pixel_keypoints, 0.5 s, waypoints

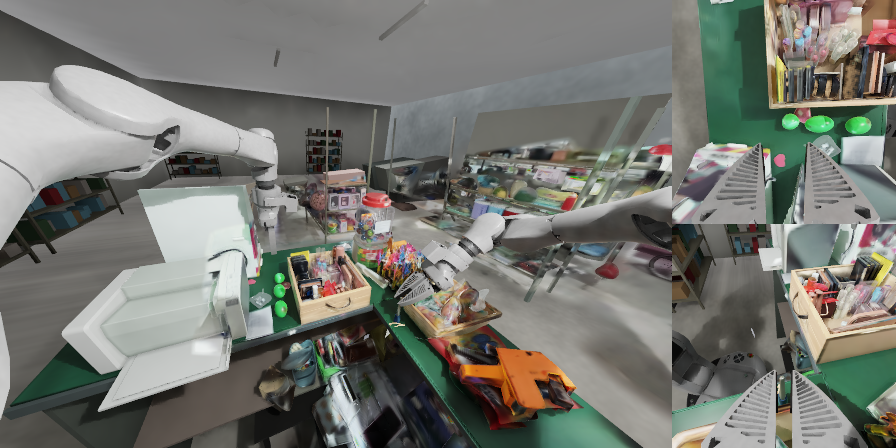R 210 242 606, -70 68 21, -14 -42 90, 18. L -240 83 718, -9 85 53, 33 52 -79, 57. Base. Camera 566, 4 -91 -41

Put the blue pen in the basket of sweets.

R594578500565617512563609486 L435492500438544493437522506 B500500500
